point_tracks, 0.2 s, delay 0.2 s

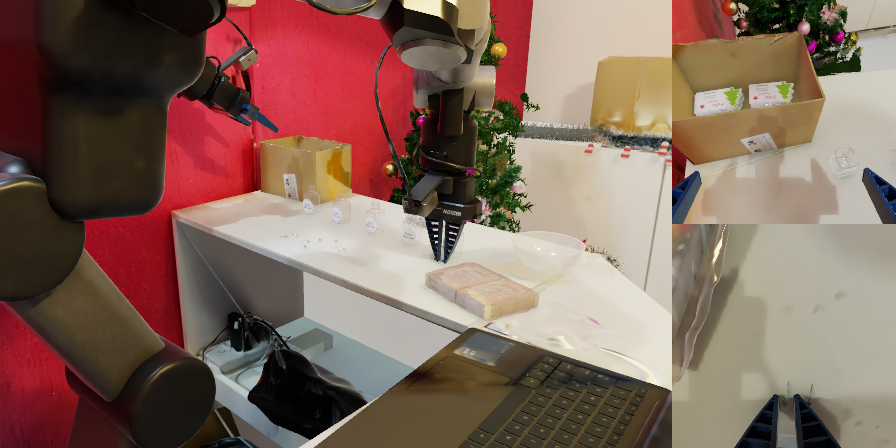R 180 52 1032, 1 95 31, -81 -18 56, 10. L -160 -205 1274, 64 39 66, 62 24 -75, 101. Camera 383, 0 -95 -31
0: (446.4, 185.7, 0.994)
1: (450.8, 256.5, 1.023)
2: (434.9, 252.9, 1.040)
10: (214.5, 95.0, 1.195)
11: (274.9, 129.2, 1.229)
12: (244.3, 122.2, 1.319)

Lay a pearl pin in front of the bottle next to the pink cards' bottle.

0: (432.2, 170.8, 0.992)
1: (436.6, 242.3, 1.021)
2: (421.5, 238.7, 1.038)
